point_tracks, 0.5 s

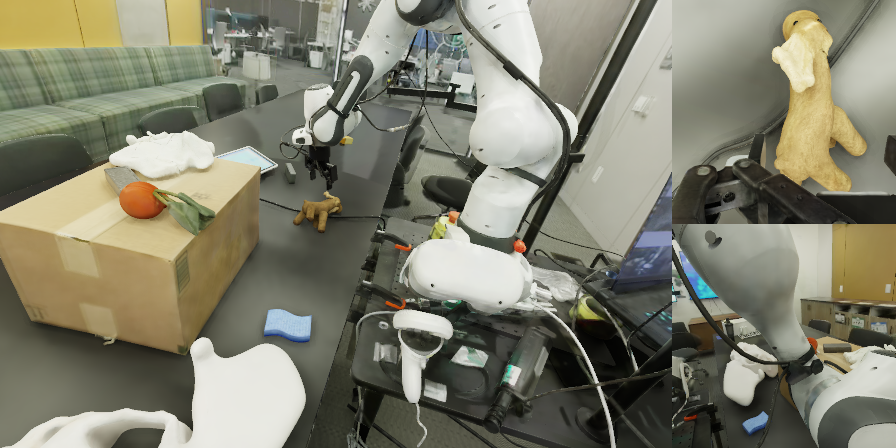R -54 -144 1186, 1 77 64, 68 47 -57, 87. Camera 651, 14 -84 -52
0: (319.8, 154.7, 1.109)
1: (311.8, 178.8, 1.216)
2: (331.0, 190.5, 1.155)

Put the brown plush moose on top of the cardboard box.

0: (320.6, 177.7, 1.166)
1: (312.7, 198.8, 1.273)
2: (331.4, 210.9, 1.213)
